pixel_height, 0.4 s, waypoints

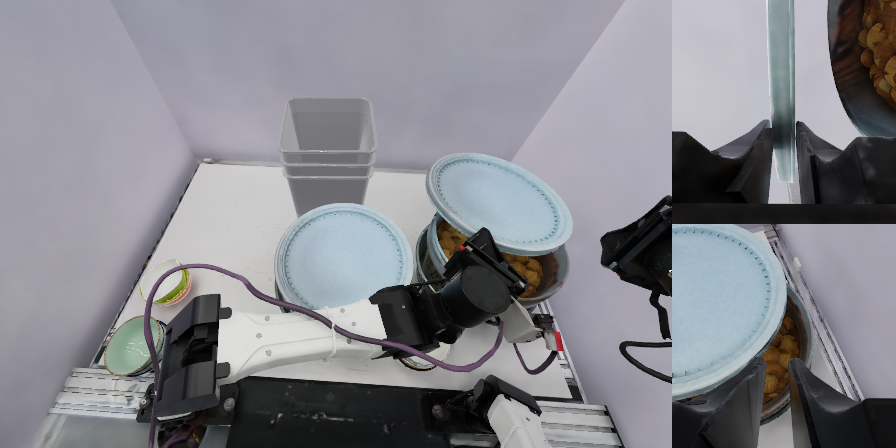R 399 309 197, 40 34 85, 90 1 -43, 16. L 260 393 248, 75 13 64, -11 99 -8, 15. Camera 711, 1 81 58, 100 -1 0

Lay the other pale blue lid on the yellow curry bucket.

R622240402500500500499 L495269282499509496485
